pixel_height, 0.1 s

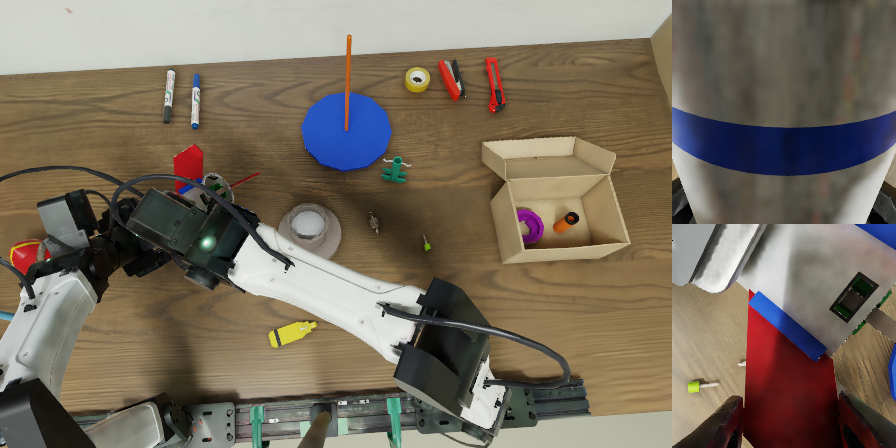R -178 653 230, -19 87 46, 42 -35 84, 44. L -324 739 262, 17 79 59, 47 46 -75, 69. Camera 835, 0 94 34, 100 0 0

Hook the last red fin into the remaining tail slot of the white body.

R220239166497498502456 L163226100502505497460
